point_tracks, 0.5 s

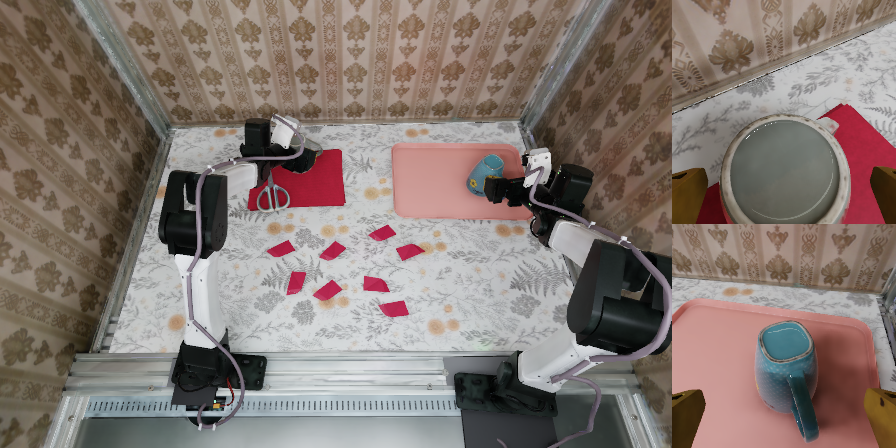R 422 -115 875, -15 -56 82, 98 -17 7, 92. L -112 -216 1014, 45 -39 81, 86 43 -27, 93. Camera 851, -2 -50 -87
0: (540.4, 201.6, 0.777)
1: (488.0, 180.1, 0.871)
2: (531.8, 172.9, 0.879)
10: (270.9, 157.0, 0.917)
11: (313.2, 154.4, 0.998)
12: (279.8, 139.7, 1.029)

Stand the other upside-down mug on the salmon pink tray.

0: (540.4, 201.6, 0.777)
1: (487.7, 180.2, 0.871)
2: (531.9, 172.9, 0.879)
10: (271.0, 157.5, 0.918)
11: (312.1, 154.3, 1.000)
12: (280.8, 140.7, 1.029)
